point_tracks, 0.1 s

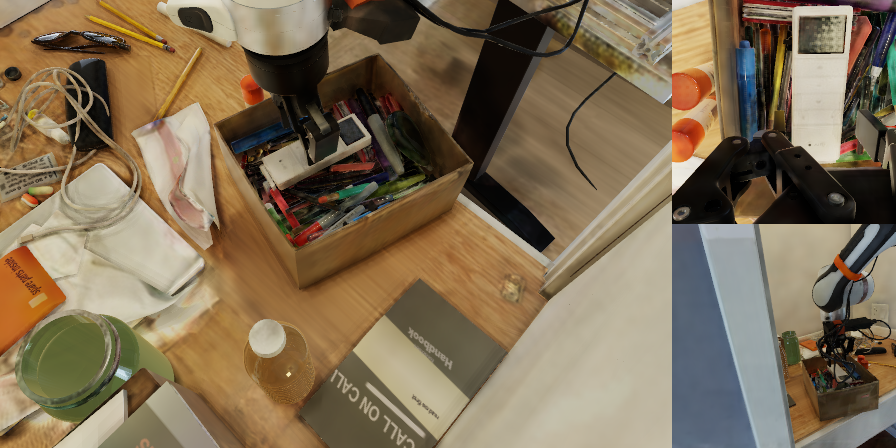R -38 -99 568, 4 42 90, 50 78 -39, 56. Camera 572, 0 -45 -89
0: (289.0, 61.9, 0.460)
1: (287.3, 114.4, 0.583)
2: (318.7, 161.8, 0.554)

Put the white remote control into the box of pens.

0: (296.9, -4.5, 0.406)
1: (295.5, 68.4, 0.529)
2: (330.7, 117.6, 0.500)
